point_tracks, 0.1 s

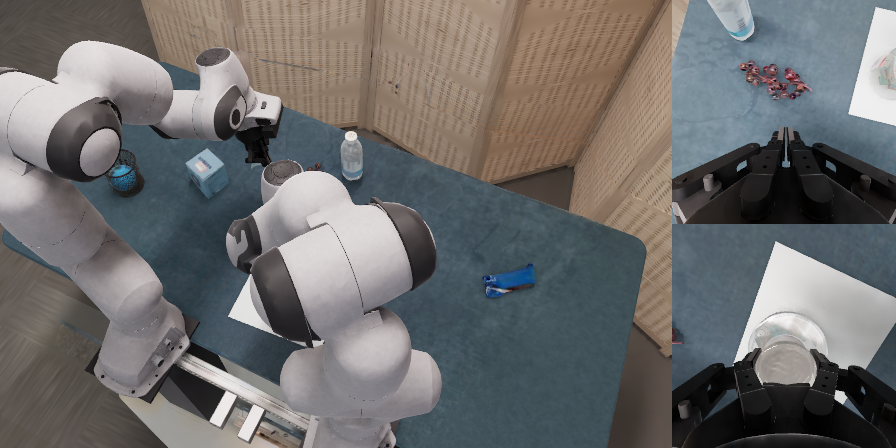R -99 74 1301, -1 51 86, 0 86 -51, 54. L -171 -156 1374, 21 52 83, -14 85 -50, 3. Camera 1249, 0 -51 -86
0: (289.6, 230.1, 1.198)
1: (293.5, 242.2, 1.320)
2: (292.3, 271.0, 1.282)
10: (248.8, 126.8, 1.274)
11: (264.5, 163.3, 1.368)
12: (266.4, 155.8, 1.380)

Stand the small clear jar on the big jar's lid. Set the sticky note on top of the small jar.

0: (290.1, 230.6, 1.201)
1: (293.6, 250.1, 1.313)
2: (293.0, 263.4, 1.296)
10: (248.9, 126.8, 1.275)
11: (264.7, 162.9, 1.369)
12: (266.4, 156.2, 1.379)
